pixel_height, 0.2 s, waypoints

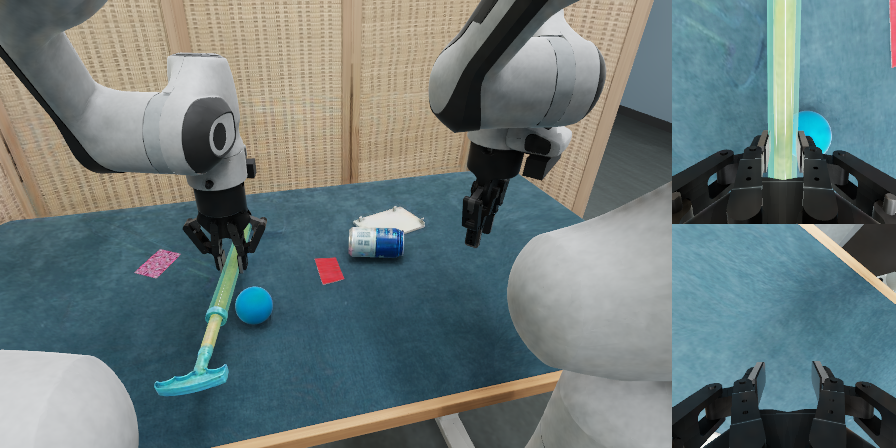R 234 367 563, 1 100 0, -62 1 -78, 42. L -177 429 559, 0 100 -2, 100 0 3, 24. Camera 543, 0 53 85, 100 0 0

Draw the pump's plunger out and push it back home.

R508229182500497501501 L237267114502513500476
